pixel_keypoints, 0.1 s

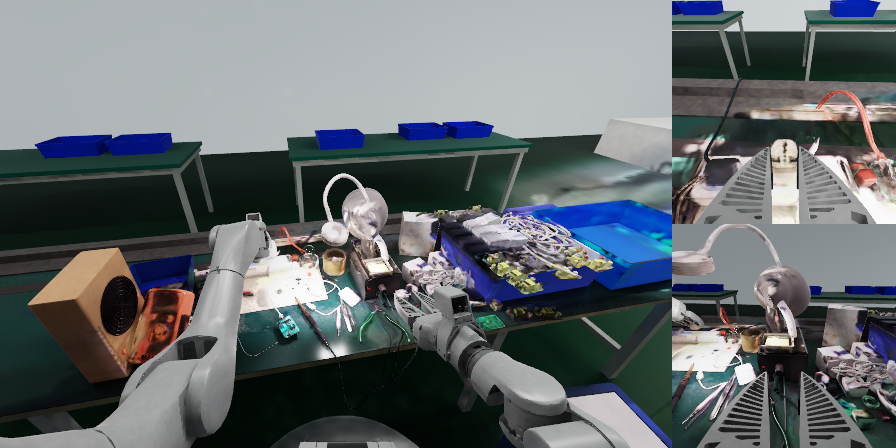R 175 183 674, -24 -16 96, 97 -13 22, 39. L -254 98 923, -20 19 96, 97 -12 22, 33. Base. Camera 614, 0 -86 -50

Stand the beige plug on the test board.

R598647500560613501579606499 L422533495432537494419541497 B500500500
